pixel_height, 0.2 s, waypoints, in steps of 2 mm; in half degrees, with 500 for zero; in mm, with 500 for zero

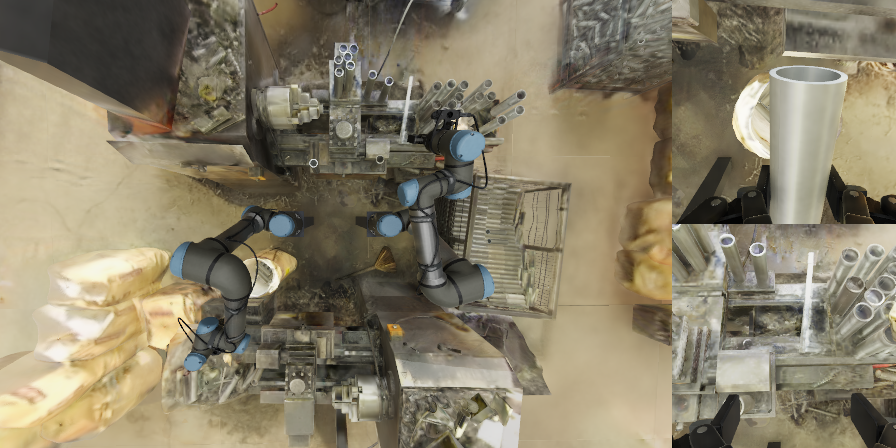R 361 776 320, 3 89 46, 100 -2 -2, 87. L -595 1060 -577, -8 100 5, -100 -8 -4, 45. Camera 2105, 1 100 -4, 100 -1 0

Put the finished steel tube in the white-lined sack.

L232306484506518493460
